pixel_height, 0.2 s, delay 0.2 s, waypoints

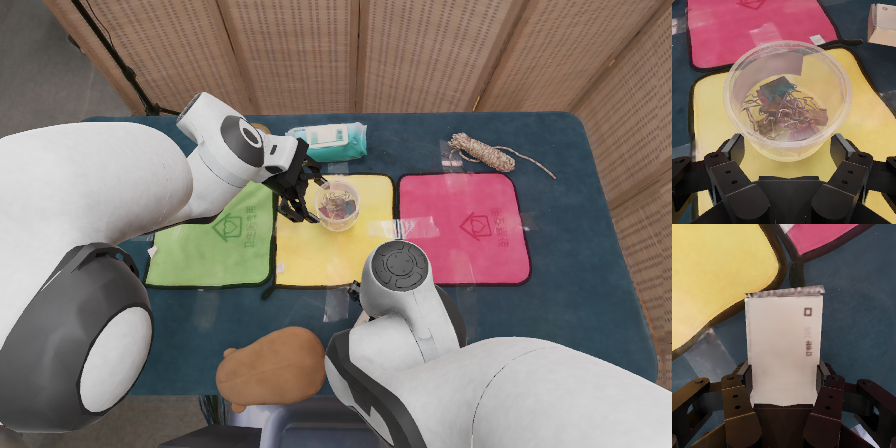R 77 768 116, 2 100 -2, 85 -3 -53, 50. L -45 748 354, 63 76 -18, -28 1 -96, 75. Camera 829, -1 93 37, 100 1 0

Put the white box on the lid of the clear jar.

R381309116502499502460 L319200110499499502460
